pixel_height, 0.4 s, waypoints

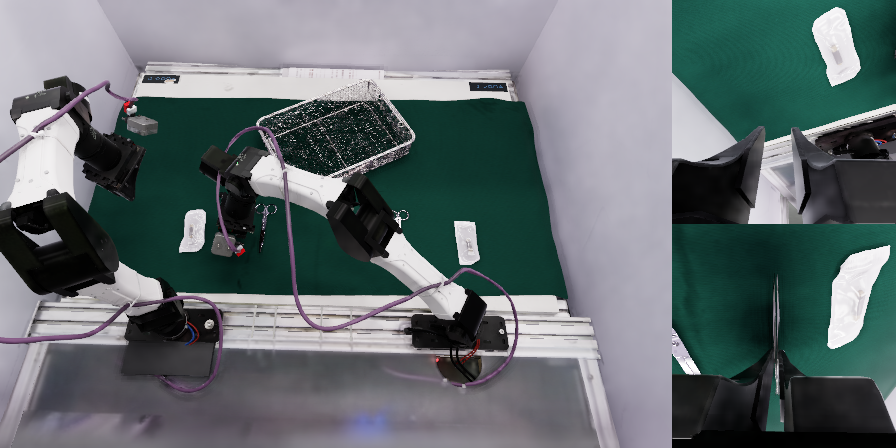R -249 845 440, -38 91 -18, -92 -38 5, 5. L -442 707 436, 8 98 17, 91 -1 -42, 28. Camera 869, 0 89 45, 100 0 0

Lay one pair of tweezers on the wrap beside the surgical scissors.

R232225022497497499495 L125191163500500500501
